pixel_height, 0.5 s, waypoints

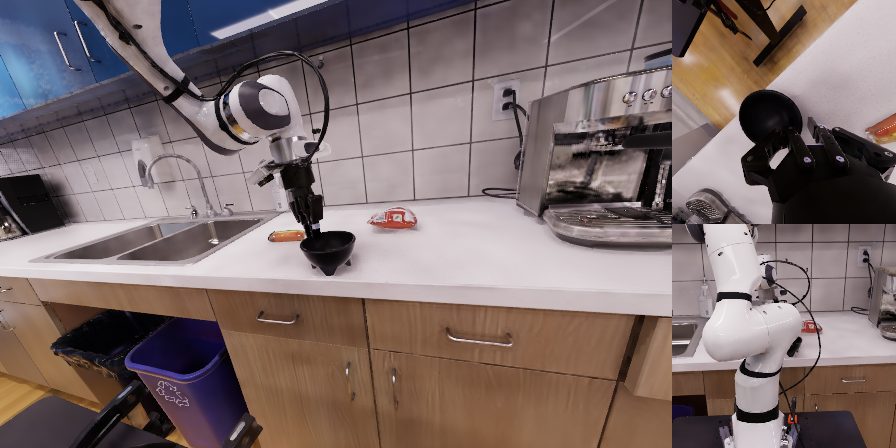R -79 181 523, 12 98 -16, -55 20 81, 30. Camera 245, -4 30 95, 99 13 0

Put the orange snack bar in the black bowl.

R295216092513556503529
